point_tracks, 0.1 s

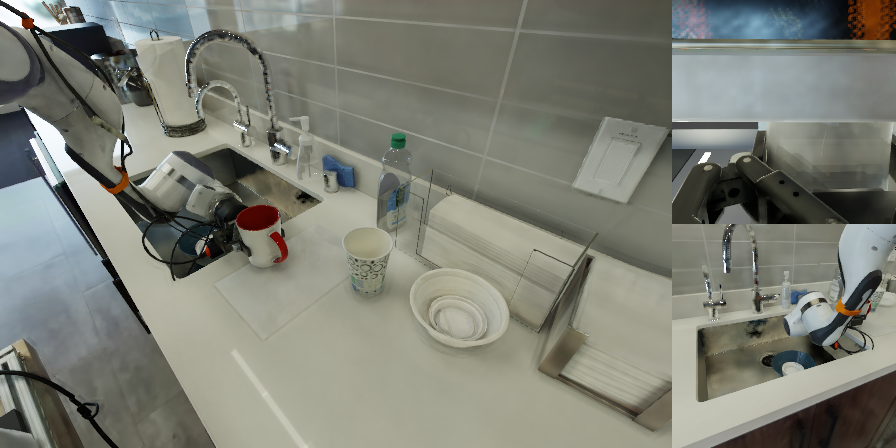R -145 40 685, 68 44 -59, 73 -44 53, 81. Camera 497, -4 -79 -62
0: (237.3, 218.8, 0.756)
1: (245.3, 254.9, 0.659)
2: (285.9, 232.5, 0.712)

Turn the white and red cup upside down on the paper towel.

0: (235.4, 209.0, 0.736)
1: (251.8, 235.4, 0.644)
2: (277.2, 230.1, 0.686)
